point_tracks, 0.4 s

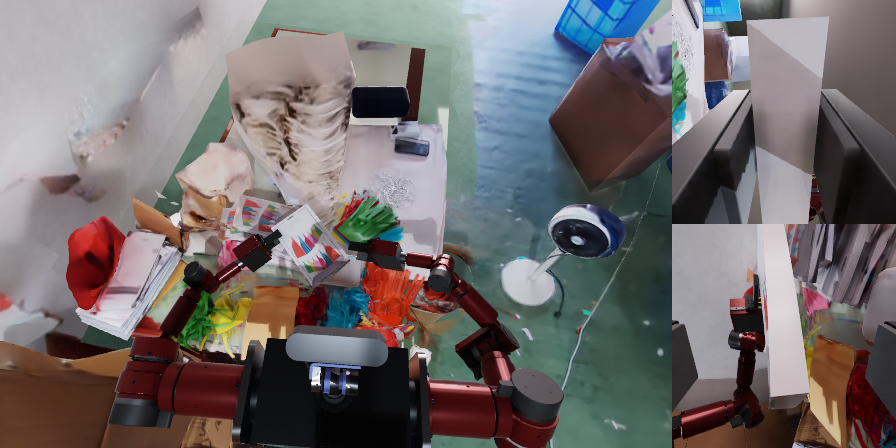R 68 88 1211, -91 -11 40, 32 41 85, 78. L -198 42 1290, 80 -59 14, -12 -39 -91, 21. Camera 1354, 2 -53 -85
0: (393.3, 256.5, 1.163)
1: (352.8, 245.6, 1.169)
2: (361.2, 256.3, 1.252)
10: (249.3, 257.3, 1.273)
11: (276.7, 234.2, 1.271)
12: (279.8, 238.5, 1.309)

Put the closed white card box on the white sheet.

0: (385.9, 256.2, 1.167)
1: (345.2, 247.0, 1.165)
2: (353.0, 256.7, 1.251)
10: (247.7, 254.7, 1.274)
11: (276.2, 233.3, 1.270)
12: (279.3, 237.3, 1.304)
